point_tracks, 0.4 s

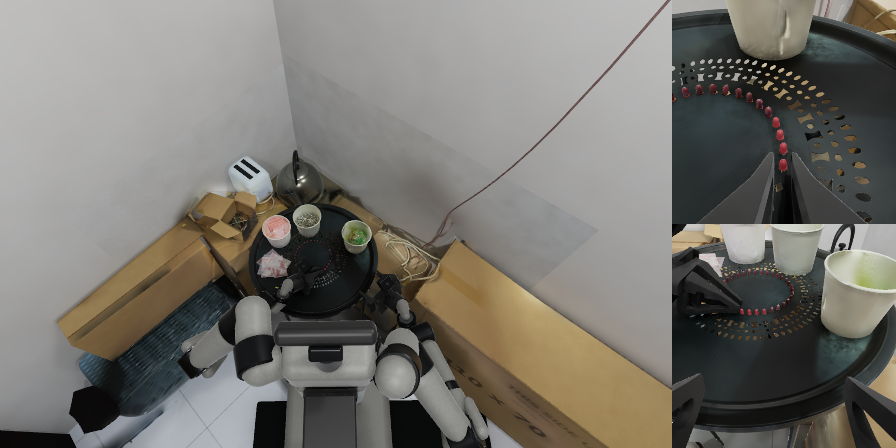R 118 206 1289, -64 -40 65, 72 -61 33, 89. L -61 173 1397, 74 -30 60, 61 68 -41, 10. Camera 1305, -2 -51 -86
0: (397.3, 303.7, 1.211)
1: (359.6, 295.4, 1.271)
2: (381.8, 274.1, 1.307)
10: (292.9, 283.9, 1.325)
11: (321.8, 274.1, 1.391)
12: (316.9, 268.1, 1.403)

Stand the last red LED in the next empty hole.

0: (397.7, 303.7, 1.212)
1: (360.0, 295.5, 1.272)
2: (382.4, 274.1, 1.309)
10: (285.9, 280.9, 1.280)
11: (316.0, 272.1, 1.348)
12: (310.5, 265.3, 1.362)
